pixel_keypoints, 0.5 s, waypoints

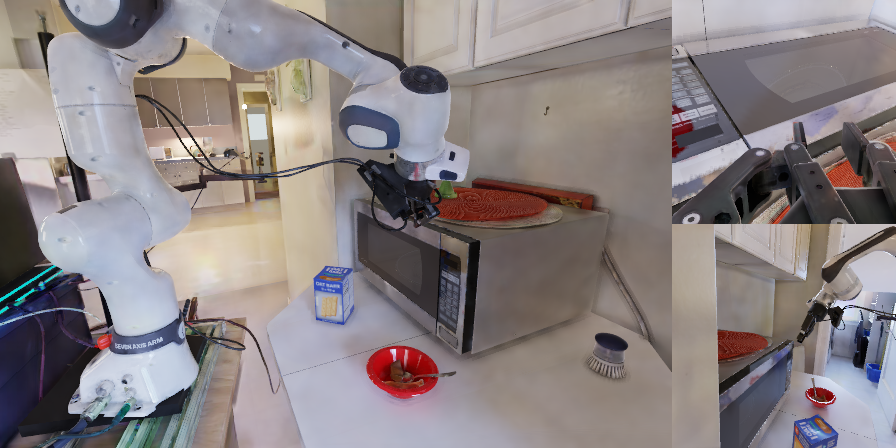R 179 -15 753, 15 57 81, -44 -69 57, 33. Camera 537, -4 -96 -27

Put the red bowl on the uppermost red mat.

R574486407575545428565520423
